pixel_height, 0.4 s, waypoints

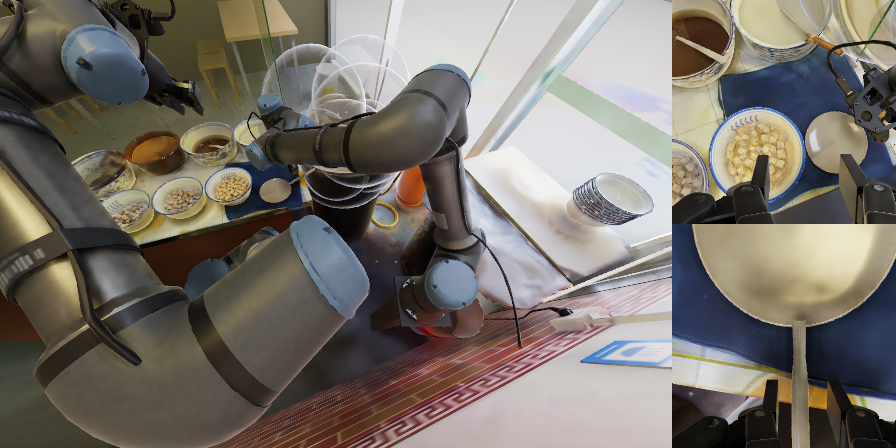R -175 673 650, 7 100 4, -52 0 85, 30. L -364 317 516, 2 87 49, 100 0 -3, 43. Camera 747, 1 86 50, 100 -2 0

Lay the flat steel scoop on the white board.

R294180029500498499501 L190110431500500500499
